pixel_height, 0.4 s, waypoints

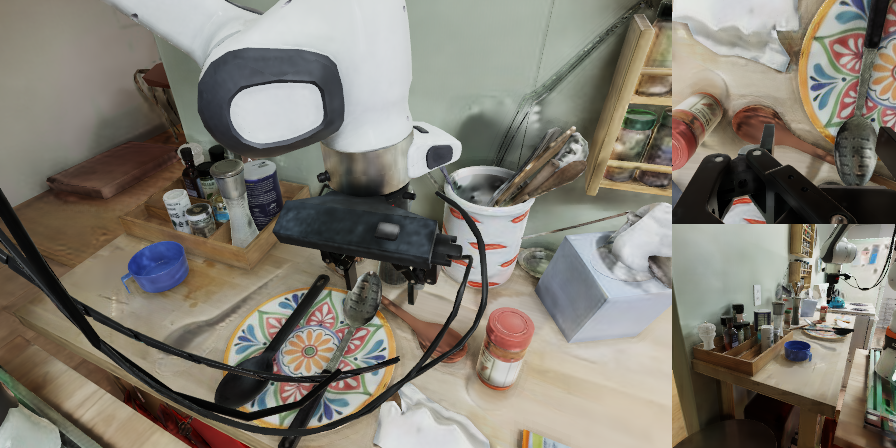R 30 361 351, 6 100 1, -91 5 41, 77. Camera 528, -4 58 81, 100 8 0

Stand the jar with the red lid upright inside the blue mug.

R512290175499493507512
